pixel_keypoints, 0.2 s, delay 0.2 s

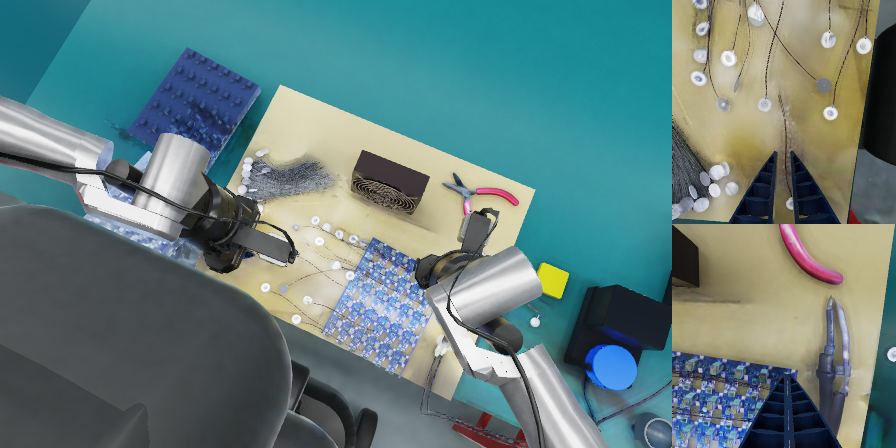R 186 95 867, 7 2 100, 95 31 -7, 0. L -146 42 871, 24 29 92, -34 92 -20, 12. Camera 893, 0 -22 -98

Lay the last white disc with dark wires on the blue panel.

R619594502602582502613587502 L381506501409551500417521501
